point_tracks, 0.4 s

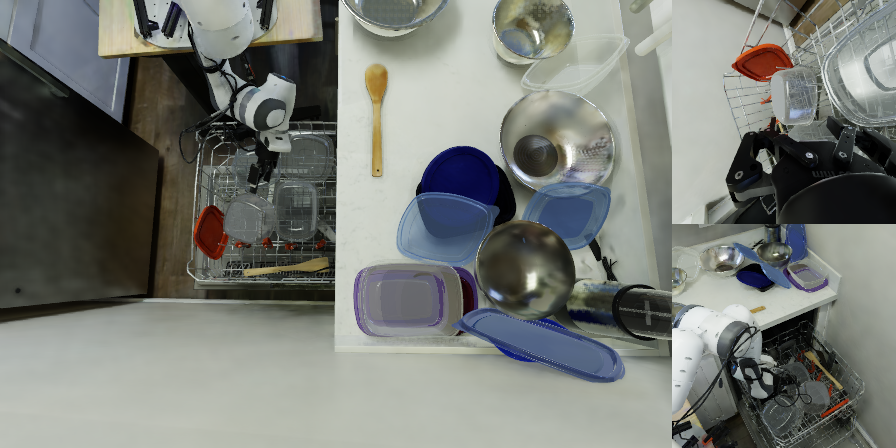R -247 -120 1023, -32 77 55, 27 -49 83, 87. Camera 752, 0 -15 -99
0: (267.0, 153.9, 0.957)
1: (251.7, 193.7, 0.979)
2: (267.2, 180.8, 1.068)

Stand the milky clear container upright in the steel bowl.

0: (266.9, 162.2, 0.989)
1: (252.0, 200.6, 1.011)
2: (267.2, 187.4, 1.101)
